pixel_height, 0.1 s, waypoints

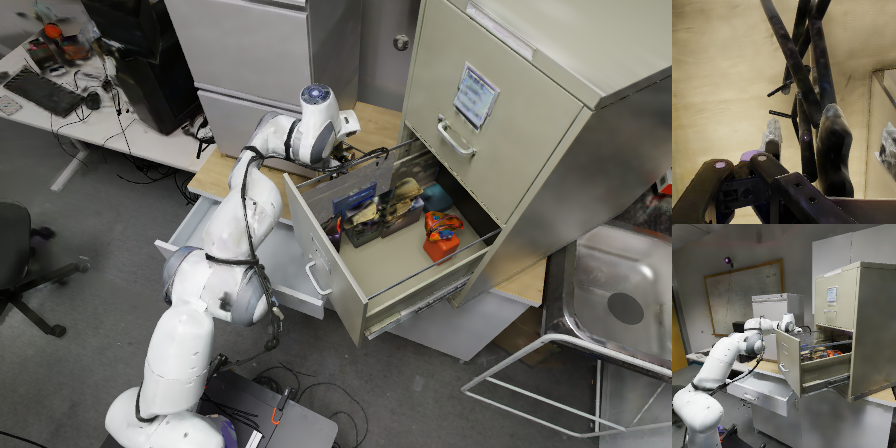R -8 913 808, 13 96 25, -88 -1 48, 62. Camera 1102, -1 84 54, 100 1 0

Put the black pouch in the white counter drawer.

R332154240501500499504
